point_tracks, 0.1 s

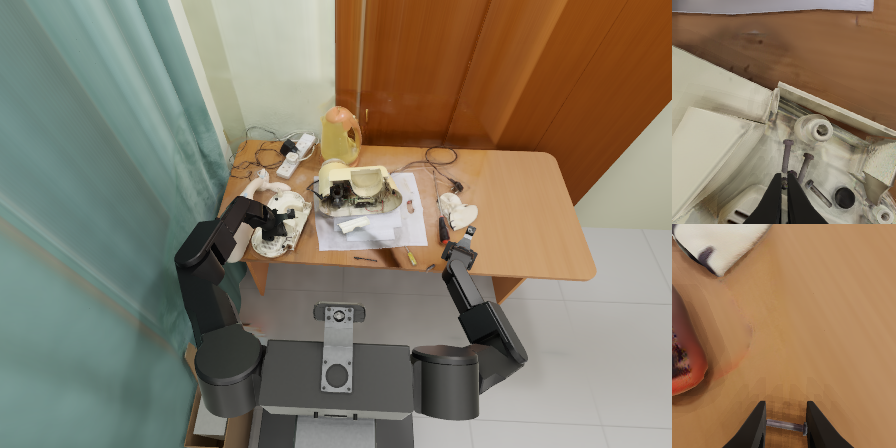R 436 102 1328, 31 -3 95, 87 40 -27, 22. L -186 36 1349, 47 42 78, 14 84 -53, 3. Camera 1194, 0 -54 -84
0: (459.2, 256.7, 1.214)
1: (453.3, 250.4, 1.334)
2: (464.7, 255.4, 1.323)
10: (263.6, 219.7, 1.256)
11: (284.4, 236.6, 1.343)
12: (284.0, 231.2, 1.355)

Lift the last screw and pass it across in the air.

0: (459.8, 258.2, 1.216)
1: (454.5, 252.2, 1.335)
2: (464.9, 257.0, 1.324)
10: (263.6, 219.7, 1.255)
11: (284.4, 236.3, 1.344)
12: (284.0, 231.5, 1.354)
